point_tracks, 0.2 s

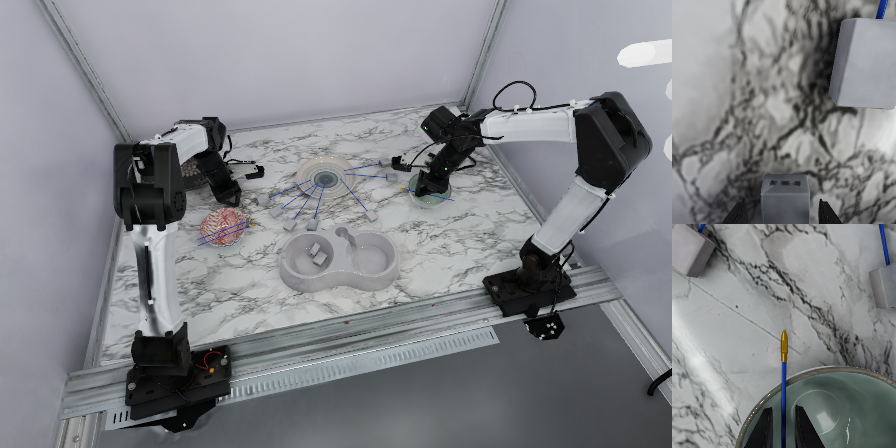R 222 -87 941, -33 49 80, 28 -76 58, 13. L -288 -71 989, 12 54 84, 46 71 -53, 40. Camera 768, 0 -60 -80
0: (445.8, 162.5, 0.845)
1: (418.8, 195.5, 0.932)
2: (420.6, 186.8, 0.951)
10: (215.4, 170.2, 0.889)
11: (236.3, 206.0, 0.973)
12: (229.6, 191.5, 1.005)

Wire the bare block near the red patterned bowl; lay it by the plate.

10: (215.1, 171.0, 0.890)
11: (235.9, 206.9, 0.973)
12: (229.3, 192.6, 1.005)
